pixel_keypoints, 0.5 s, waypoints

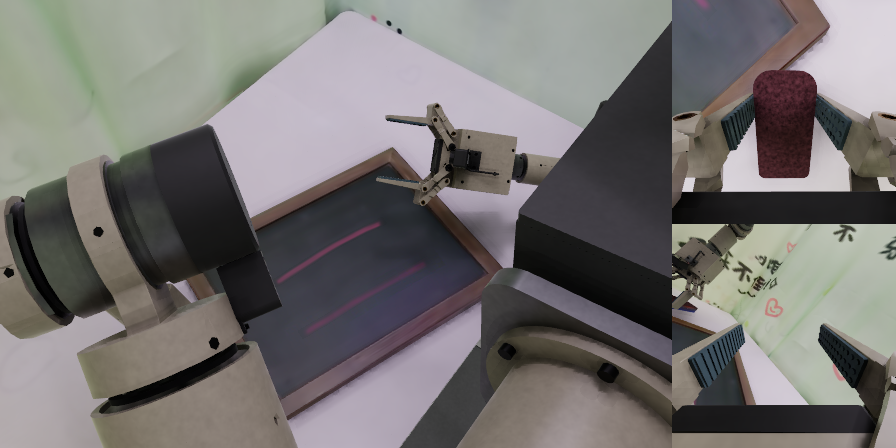R 64 -102 894, -97 -11 -19, 13 -99 -9, 75. L -157 198 860, 26 54 80, -11 84 -53, 55. Camera 861, 0 -57 -82

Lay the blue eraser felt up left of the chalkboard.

R629405500542441500551333500 L314723478344806487359769462
